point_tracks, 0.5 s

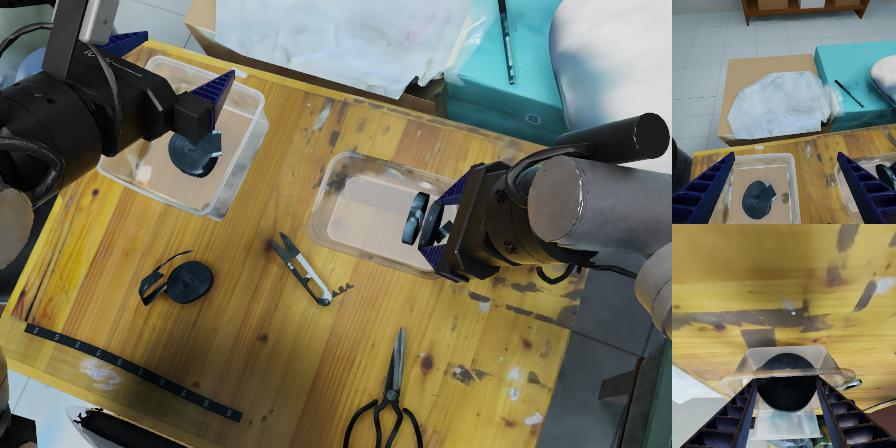R 113 3 842, -31 7 95, -34 92 -18, 58. L -147 -162 719, 50 -55 67, 86 42 -29, 103. Camera 857, -18 -25 -95
0: (490.3, 218.7, 0.729)
1: (447.1, 195.3, 0.849)
2: (425.3, 258.8, 0.835)
10: (94.7, 112.2, 0.638)
11: (236.2, 79.9, 0.701)
12: (133.4, 33.7, 0.736)

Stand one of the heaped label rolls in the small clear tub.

0: (489.8, 218.8, 0.728)
1: (448.6, 190.5, 0.850)
2: (423.3, 264.6, 0.834)
10: (92.3, 114.9, 0.639)
11: (223.2, 82.5, 0.707)
12: (146.3, 41.8, 0.733)
